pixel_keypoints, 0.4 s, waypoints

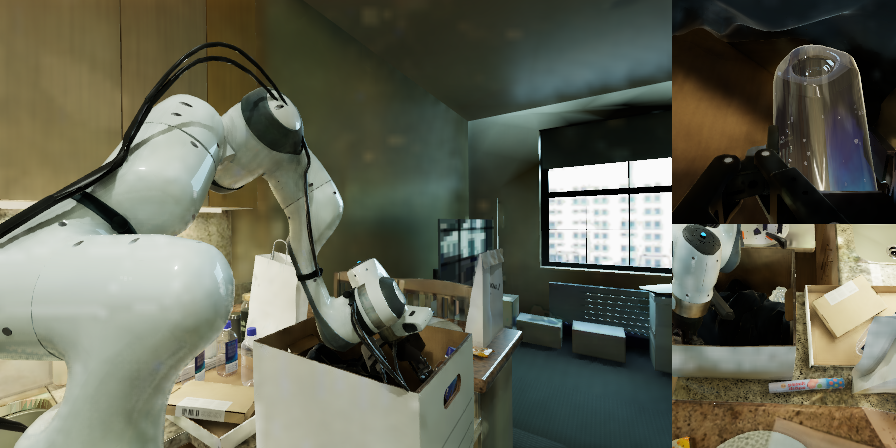R 229 389 736, 50 86 -1, -6 5 100, 64. Camera 514, -1 -100 0

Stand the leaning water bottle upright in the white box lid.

R538611532569680552566673497
